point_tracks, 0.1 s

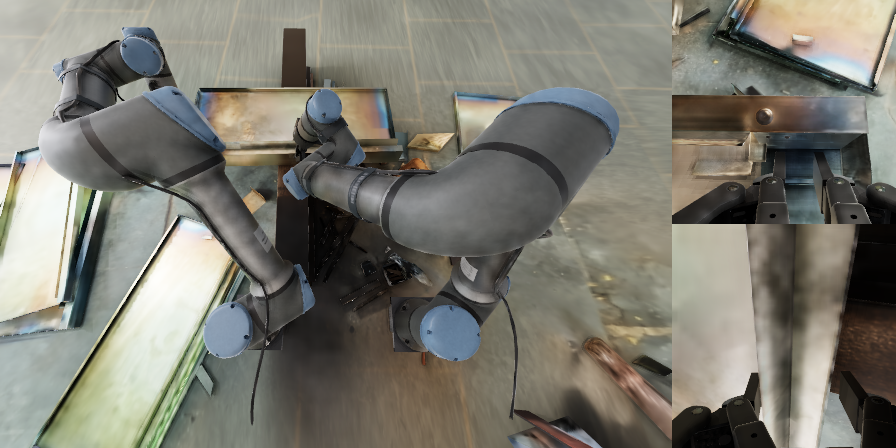R -144 -274 792, -39 1 92, 5 100 1, 56. L -537 -287 800, 0 75 66, -100 4 -5, 21. Camera 948, 1 -33 -94
0: (304.9, 136.0, 0.681)
1: (295.8, 138.1, 0.791)
2: (296.9, 159.0, 0.792)
10: (173.6, 109.8, 0.721)
11: (183.9, 145.8, 0.799)
12: (195.3, 145.6, 0.801)

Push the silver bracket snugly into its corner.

0: (305.1, 136.4, 0.682)
1: (296.1, 138.6, 0.793)
2: (297.2, 159.4, 0.793)
10: (181.7, 109.8, 0.734)
11: (189.8, 146.1, 0.804)
12: (201.2, 145.9, 0.806)
